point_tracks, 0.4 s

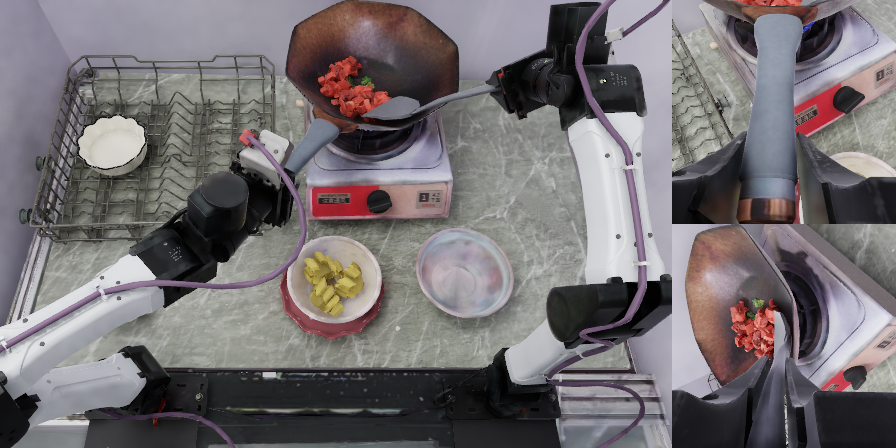R 253 -218 826, -1 -34 94, 40 86 31, 12. L -81 -71 833, 45 -64 63, 88 43 -19, 35. Camera 956, 4 -48 -87
0: (524.5, 92.3, 0.713)
1: (494.8, 74.5, 0.821)
2: (501.2, 94.1, 0.831)
10: (242.0, 228.0, 0.758)
11: (299.6, 186.4, 0.828)
12: (269.6, 172.0, 0.838)

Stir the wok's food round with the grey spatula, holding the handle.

0: (524.2, 95.7, 0.710)
1: (497.4, 79.8, 0.819)
2: (501.7, 91.7, 0.826)
10: (242.7, 224.1, 0.754)
11: (291.0, 176.0, 0.824)
12: (279.9, 170.8, 0.828)
